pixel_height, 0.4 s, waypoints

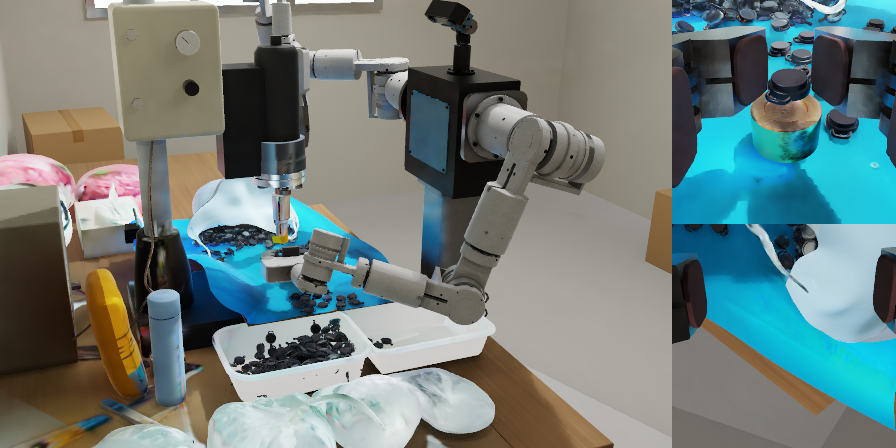R -152 540 2179, 0 100 -3, -88 1 47, 101. L -144 766 1857, -22 23 95, 98 4 22, 29. Camera 831, 0 34 94, 100 0 0

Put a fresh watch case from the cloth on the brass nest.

R285144291500500500500 L281255063500501500499
